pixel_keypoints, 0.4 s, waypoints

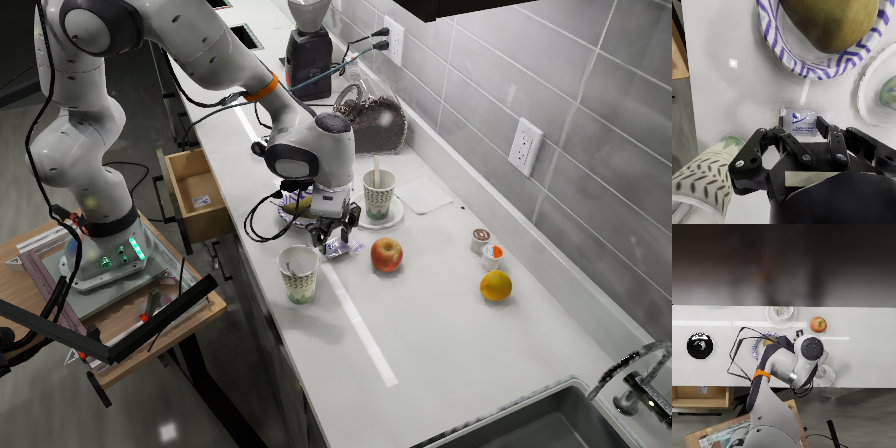R -5 50 1191, 0 72 70, 82 -41 41, 61. Camera 876, 0 -73 -68

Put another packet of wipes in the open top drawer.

R444386519440461509457439517
